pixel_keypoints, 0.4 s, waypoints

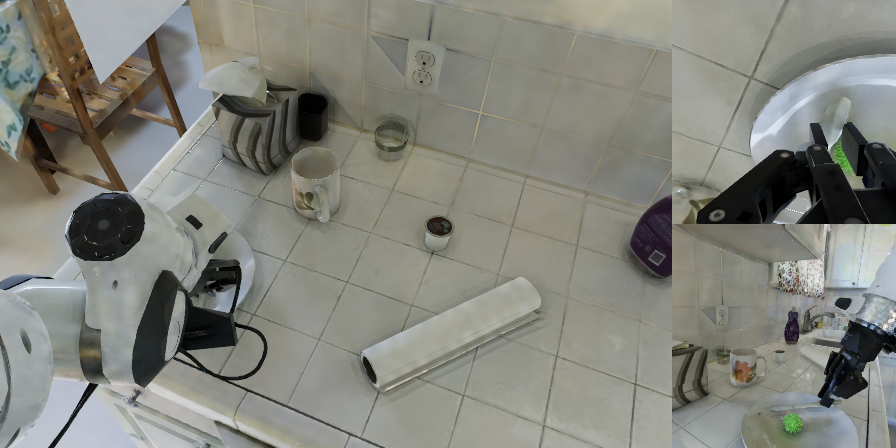R -196 97 822, 3 28 96, -99 10 0, 19. Camera 760, 0 -64 -77

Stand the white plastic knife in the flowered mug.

R326432427381485425369498425
